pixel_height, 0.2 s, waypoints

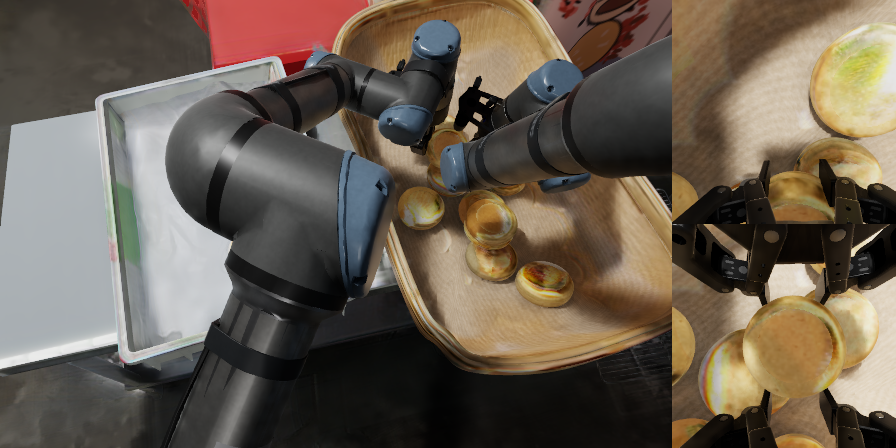R 278 841 589, -18 95 24, 40 -15 90, 48. L 188 840 627, 11 99 12, 41 -15 90, 49. Camera 894, -1 89 45, 100 1 0

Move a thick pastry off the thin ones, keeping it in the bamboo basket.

R471150075501500500501 L428135076500500500499
